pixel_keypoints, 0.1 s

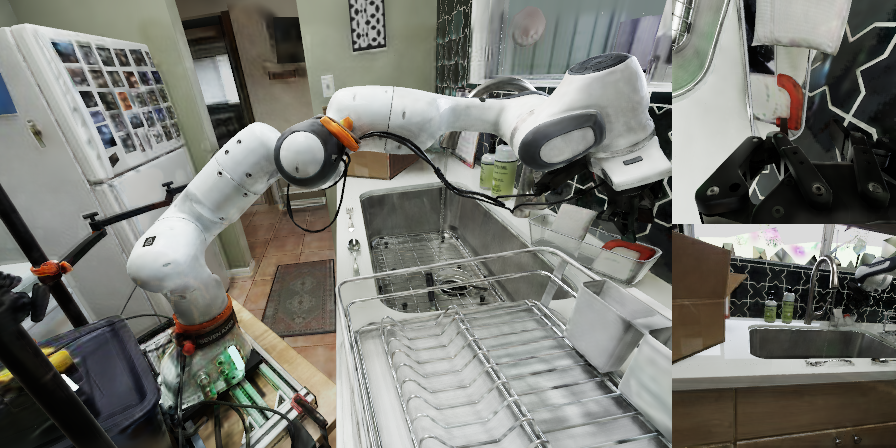R 575 7 570, 58 70 42, 73 -67 10, 50. Camera 682, -13 -89 -44

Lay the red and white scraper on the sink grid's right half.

R785435504785526503809486504
